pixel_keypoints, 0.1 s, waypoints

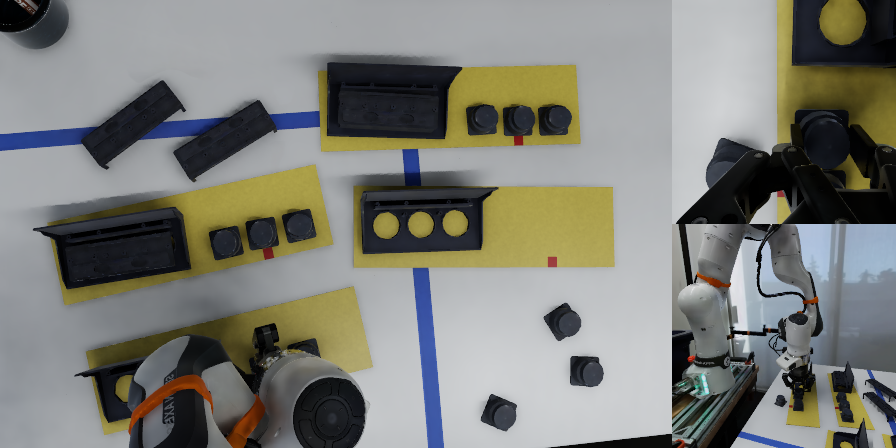R -96 204 912, -26 11 96, -23 -97 5, 40. Camera 966, 6 -5 -100

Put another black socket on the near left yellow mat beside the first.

R447729510433725510430704507
